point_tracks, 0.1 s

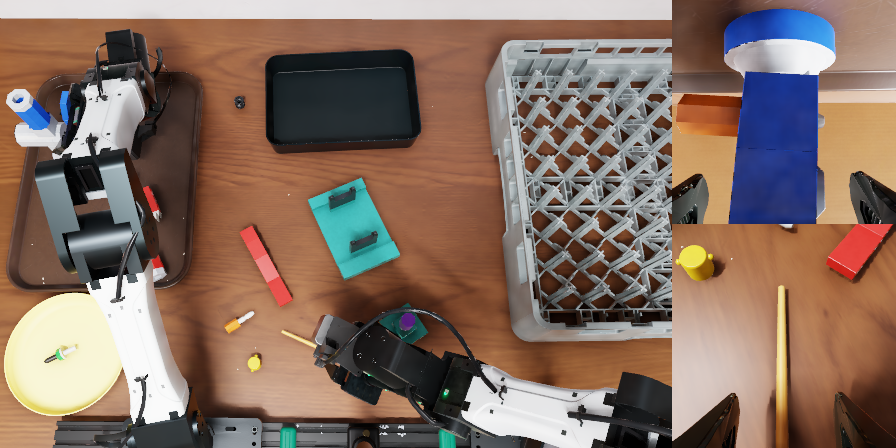R -2 189 842, -64 -3 77, 40 -87 30, 44. L -444 -149 919, -86 18 48, 1 94 -34, 66. Camera 898, 0 -34 -94
0: (391.4, 368.5, 0.750)
1: (325.8, 370.6, 0.833)
2: (342.8, 330.9, 0.852)
10: (113.3, 112.6, 0.862)
11: (60.4, 156.7, 0.905)
12: (68.3, 110.2, 0.934)

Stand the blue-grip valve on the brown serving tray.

0: (391.4, 368.6, 0.750)
1: (325.8, 370.7, 0.833)
2: (342.9, 330.8, 0.852)
10: (124.9, 96.2, 0.824)
11: (69.1, 141.3, 0.869)
12: (75.2, 91.5, 0.893)
